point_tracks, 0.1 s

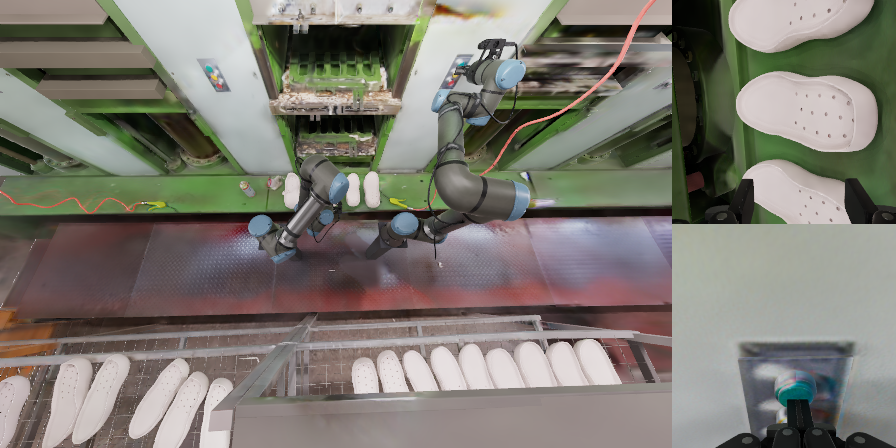R 558 -688 835, -1 -68 73, 100 -1 1, 2. L -52 -172 1319, 2 -44 90, -4 90 44, 63. Camera 1396, 1 -33 -95
0: (476.7, 71.7, 0.748)
1: (459.1, 69.3, 0.835)
2: (463.9, 69.2, 0.835)
10: (327.6, 205.6, 1.211)
11: (328.5, 205.1, 1.337)
12: (328.7, 193.8, 1.300)

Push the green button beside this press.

0: (476.3, 71.1, 0.749)
1: (458.8, 68.7, 0.836)
2: (463.6, 68.7, 0.837)
10: (327.6, 205.5, 1.211)
11: (328.5, 205.1, 1.337)
12: (328.7, 193.8, 1.301)
